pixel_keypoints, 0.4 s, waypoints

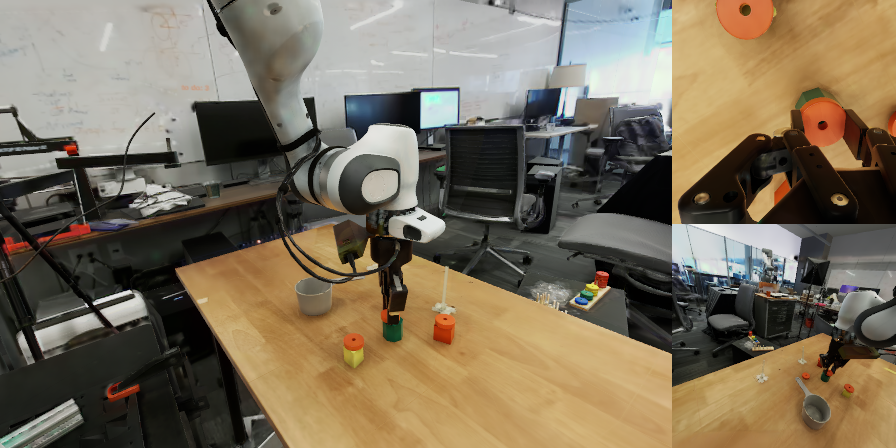R 105 171 638, 4 95 32, -6 -32 95, 36. Camera 429, -6 -95 -32

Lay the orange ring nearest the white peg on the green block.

R556549506557637533555628479
